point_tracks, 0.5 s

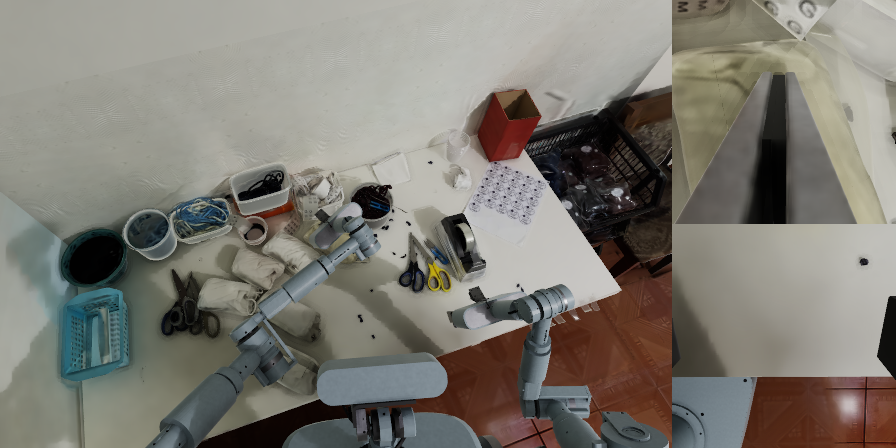R 343 227 1133, -8 20 98, 95 -28 14, 88. L -38 9 1337, -26 3 96, 71 -67 21, 0. Camera 1254, -2 -48 -88
0: (487.3, 310.6, 1.016)
1: (448.9, 317.5, 1.125)
2: (486.5, 304.7, 1.141)
10: (333.7, 226.0, 1.221)
11: (326.0, 224.8, 1.339)
12: (321.3, 229.2, 1.335)

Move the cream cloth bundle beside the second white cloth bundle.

0: (486.2, 311.0, 1.015)
1: (447.8, 317.7, 1.125)
2: (485.5, 305.0, 1.140)
10: (337.6, 226.8, 1.221)
11: (329.6, 225.7, 1.339)
12: (324.9, 230.0, 1.334)
